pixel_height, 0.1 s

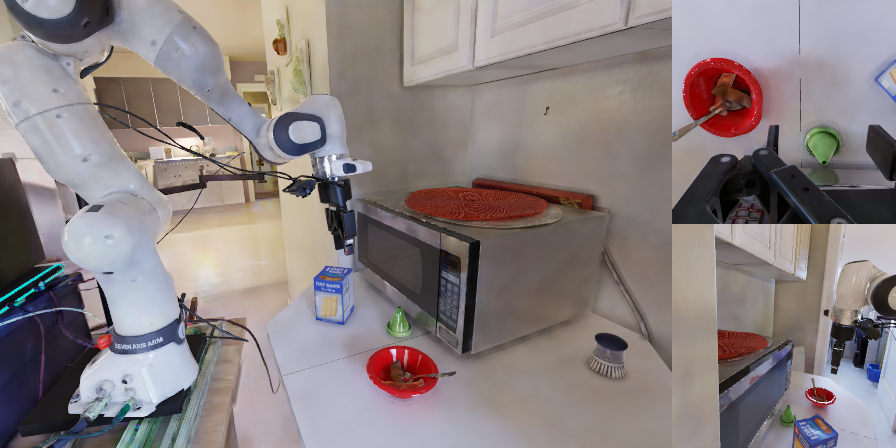R 9 269 729, 11 99 -11, -32 14 94, 66. Camera 537, -1 27 96, 100 4 0

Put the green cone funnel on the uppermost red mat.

R359262228505505496501
